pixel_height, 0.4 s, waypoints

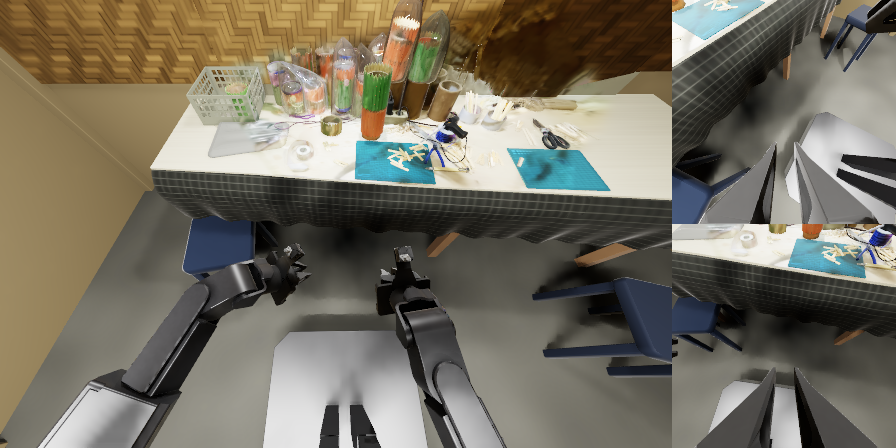R 117 476 153, -11 67 74, 99 0 15, 21. L -80 519 171, 62 69 38, 52 0 -85, 20. Base. Camera 614, 0 86 51, 100 0 0

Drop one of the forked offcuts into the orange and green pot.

R388273137500501500501 L305272095500499500501 B519494498
